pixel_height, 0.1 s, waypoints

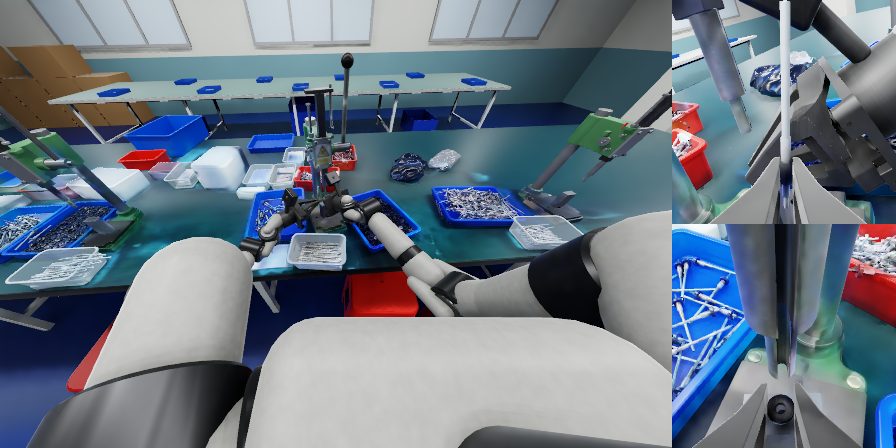R -46 457 571, -56 42 71, 78 0 62, 14. L -78 420 509, 78 -3 62, 61 24 -76, 6. Base. Camera 574, -1 72 69, 100 1 0

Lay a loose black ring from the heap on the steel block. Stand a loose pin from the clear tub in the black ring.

R326200117499500499513 L315203154500500500496 B499500501
